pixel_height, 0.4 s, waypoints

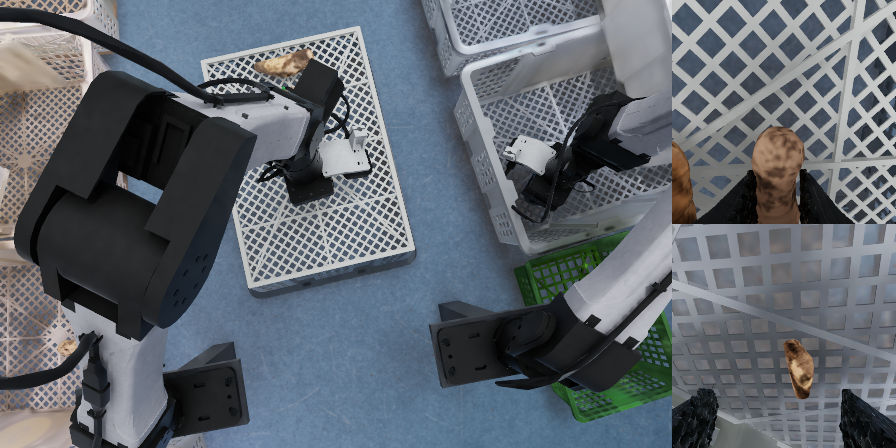R 402 807 145, 7 99 -10, 56 5 83, 61. L -32 687 125, 14 98 -15, 26 -18 -95, 22. Camera 862, 1 100 9, 100 -1 0

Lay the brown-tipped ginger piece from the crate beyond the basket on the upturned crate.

R539183032506500497501 L313187172501504501478
